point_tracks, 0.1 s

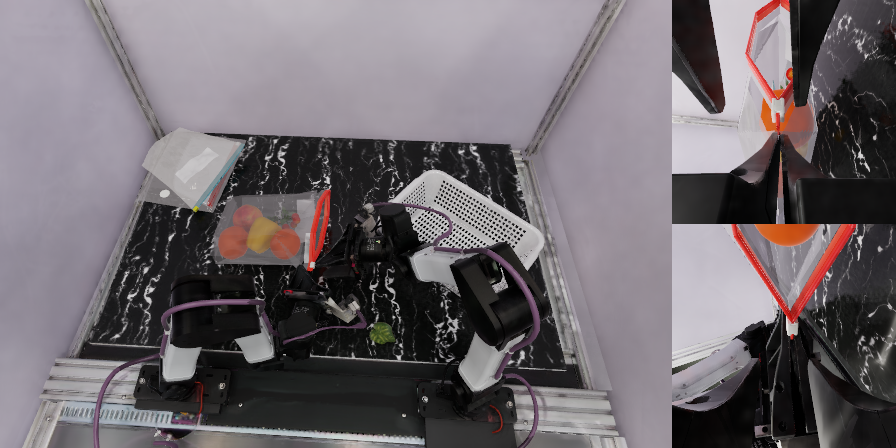R -24 96 940, -93 9 37, 34 60 72, 38. L -77 109 960, 20 -79 59, 23 62 75, 2. Camera 967, 0 -55 -83
0: (376.3, 263.3, 0.896)
1: (320.6, 259.2, 0.919)
2: (330.0, 272.8, 0.961)
10: (289.2, 318.7, 0.890)
11: (304.1, 273.5, 0.968)
12: (301.4, 268.5, 0.952)

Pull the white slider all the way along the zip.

0: (376.3, 263.1, 0.896)
1: (320.6, 258.8, 0.919)
2: (330.0, 272.6, 0.961)
10: (286.8, 320.3, 0.885)
11: (300.2, 273.8, 0.962)
12: (297.5, 269.4, 0.947)
